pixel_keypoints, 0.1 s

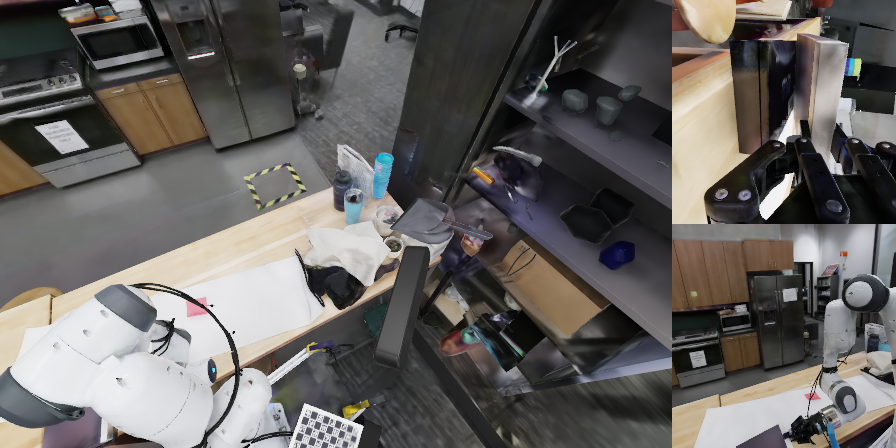R -682 561 858, -93 37 3, -22 -49 -84, 18. Camera 1116, 0 -57 -82

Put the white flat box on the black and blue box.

R308761496273782483267782500
